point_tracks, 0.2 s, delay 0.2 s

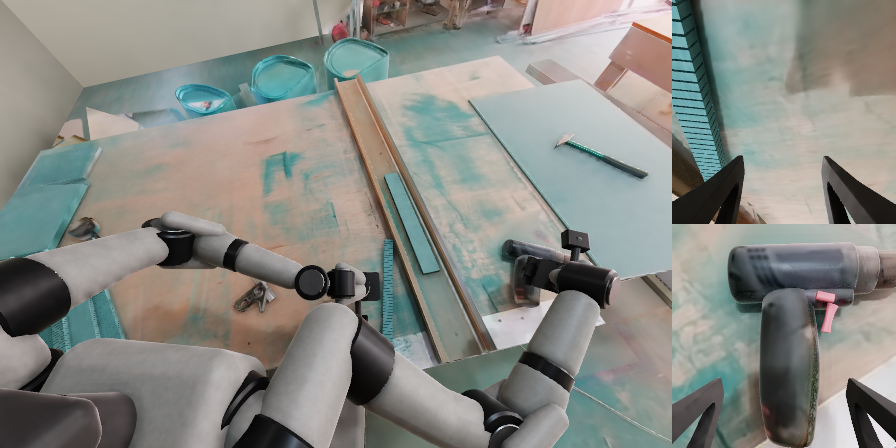R 518 126 636, 25 6 97, 93 26 -26, 78. L 66 173 687, 14 28 95, -99 4 14, 48. Camera 733, -9 -53 -84
0: (573.4, 281.8, 0.520)
1: (520.1, 268.2, 0.649)
2: (564.7, 280.2, 0.624)
10: (357.3, 285.6, 0.574)
11: (347.6, 287.9, 0.692)
12: (372.8, 287.7, 0.683)

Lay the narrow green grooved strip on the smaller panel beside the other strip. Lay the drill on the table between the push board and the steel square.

0: (573.4, 281.8, 0.520)
1: (519.7, 268.1, 0.649)
2: (565.1, 280.3, 0.624)
10: (377.8, 293.6, 0.565)
11: (365.3, 292.9, 0.686)
12: (391.8, 294.8, 0.673)
